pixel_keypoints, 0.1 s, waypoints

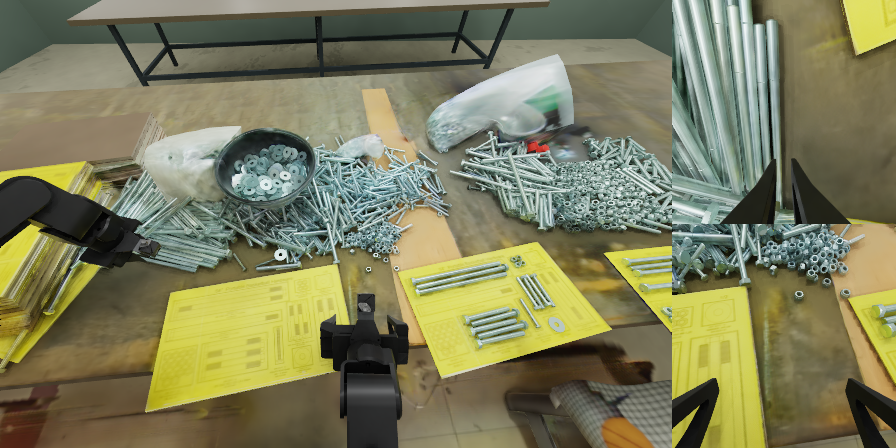R 50 186 489, 4 -22 97, 100 0 -4, 99. L -435 74 573, 5 49 87, -22 85 -47, 11. Camera 557, -1 -60 -80

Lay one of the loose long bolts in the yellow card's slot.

L271516530310562522319541527
